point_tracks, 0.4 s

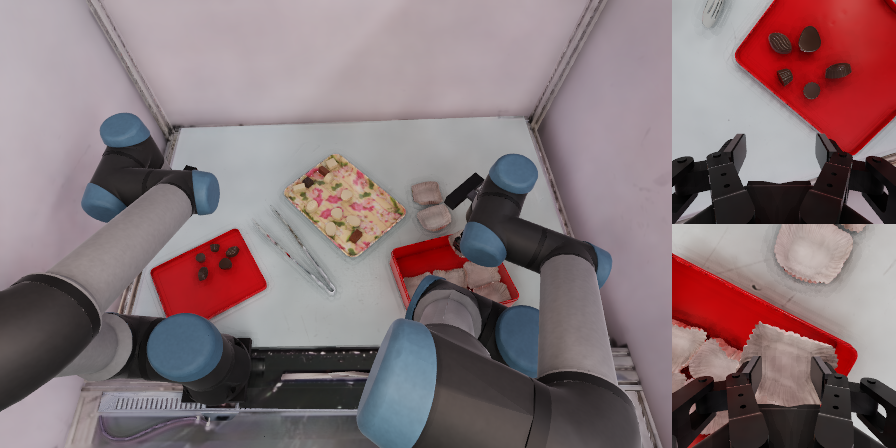R 315 37 961, 2 44 90, 76 -60 27, 44. L -375 -22 982, 4 52 86, -33 81 -48, 59. Camera 960, -4 -51 -86
0: (484.9, 216.9, 0.853)
1: (460.3, 248.1, 0.952)
2: (478.3, 231.8, 0.969)
10: (160.4, 185.3, 0.879)
11: (172.0, 228.5, 0.963)
12: (188.9, 202.0, 1.001)

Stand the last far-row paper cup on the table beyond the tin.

0: (486.2, 214.6, 0.846)
1: (461.1, 245.9, 0.946)
2: (479.3, 229.5, 0.963)
10: (160.4, 185.3, 0.879)
11: (172.0, 228.6, 0.963)
12: (188.9, 202.0, 1.001)
